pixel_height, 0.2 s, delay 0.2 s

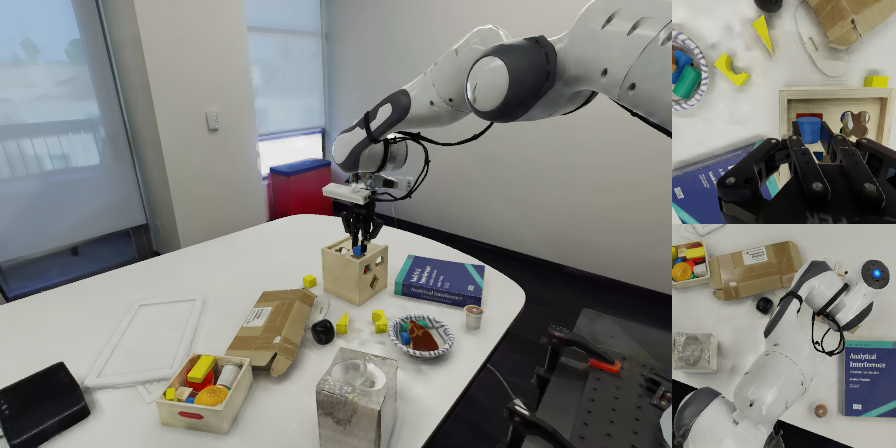R 52 436 937, -9 99 -12, -73 1 68, 28. Camera 597, -1 36 93, 100 3 0

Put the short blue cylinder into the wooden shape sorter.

R358249151502502500472
